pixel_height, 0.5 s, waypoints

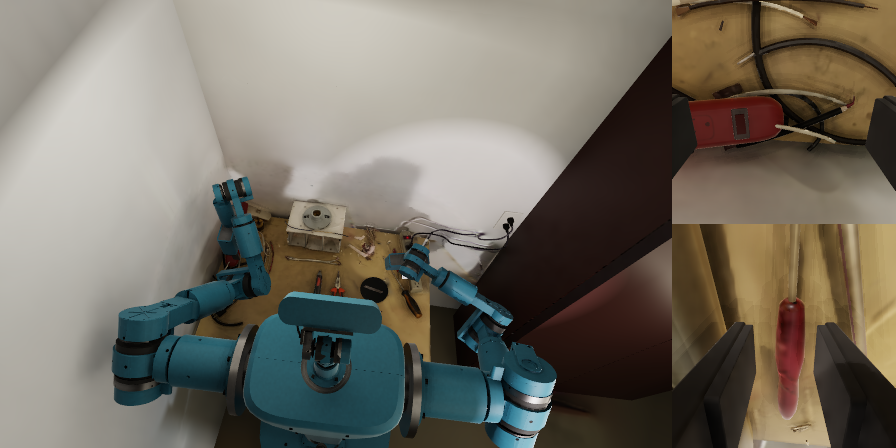R 280 1227 649, -2 95 31, -100 0 -7, 25. L -317 1085 642, 0 100 0, -7 0 -100, 72. Camera 1260, 2 82 57, 100 -3 0

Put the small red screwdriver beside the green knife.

R399267029500501501499 L239247175500500500499
